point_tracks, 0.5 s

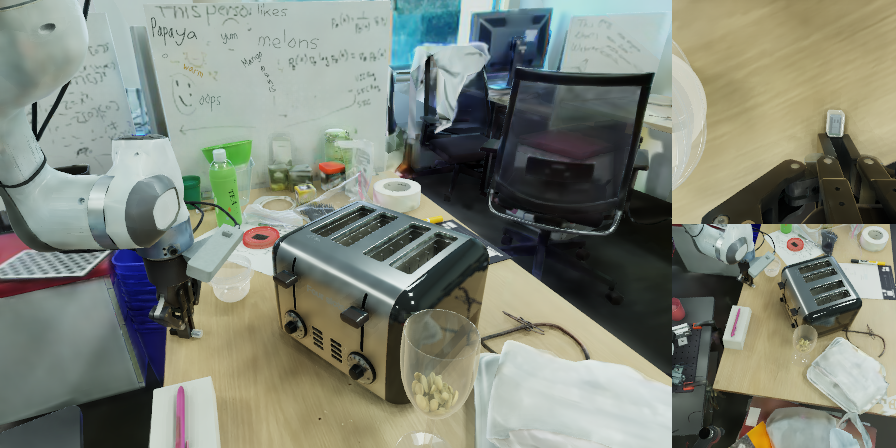R -265 185 732, 3 89 45, -19 45 -88, 11. Camera 504, -3 -89 -45
0: (172.4, 271.8, 0.678)
1: (190.5, 323.2, 0.746)
2: (181.8, 334.7, 0.719)

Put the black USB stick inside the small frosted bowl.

0: (170.6, 231.5, 0.658)
1: (188.8, 289.8, 0.721)
2: (181.0, 296.4, 0.705)
